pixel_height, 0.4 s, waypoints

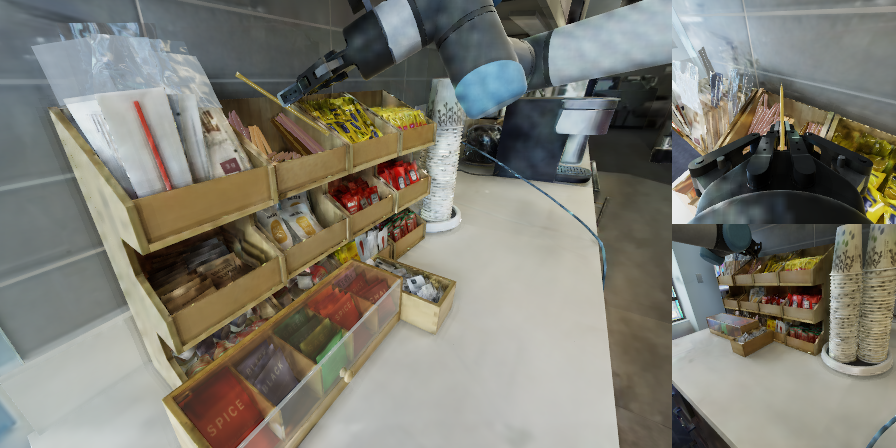R -69 11 500, -89 45 12, 13 0 99, 7. Camera 400, -1 42 91, 100 3 0

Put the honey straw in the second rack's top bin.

R293120353499500494501
